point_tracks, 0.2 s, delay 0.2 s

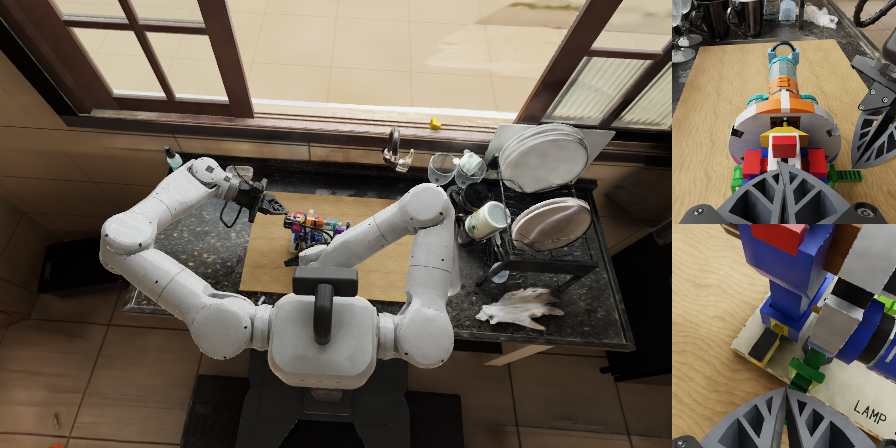R -98 97 1222, -21 -8 97, 94 -30 18, 0. L -161 -37 1182, 84 38 39, -18 87 -46, 0. Camera 1209, 1 -47 -88
0: (311.1, 260.8, 1.105)
1: (302.6, 255.2, 1.220)
2: (308.6, 253.3, 1.224)
10: (248.3, 196.5, 1.135)
11: (283.4, 214.9, 1.177)
12: (285.0, 209.4, 1.186)

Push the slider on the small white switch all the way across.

0: (311.0, 260.6, 1.105)
1: (302.4, 255.0, 1.220)
2: (308.4, 253.1, 1.223)
10: (248.6, 197.1, 1.138)
11: (283.7, 215.2, 1.180)
12: (285.2, 209.8, 1.190)
